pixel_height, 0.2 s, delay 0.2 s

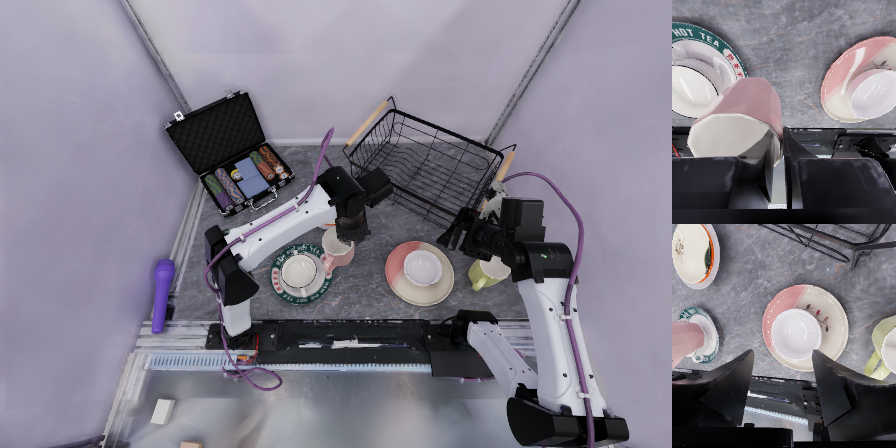R 273 639 306, -22 74 63, 92 38 -12, 64. L 25 654 321, 5 97 26, 99 -7 8, 7. Camera 851, -2 87 49, 100 3 0

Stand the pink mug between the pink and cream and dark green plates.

R452242212500500500501 L364252161500501506493
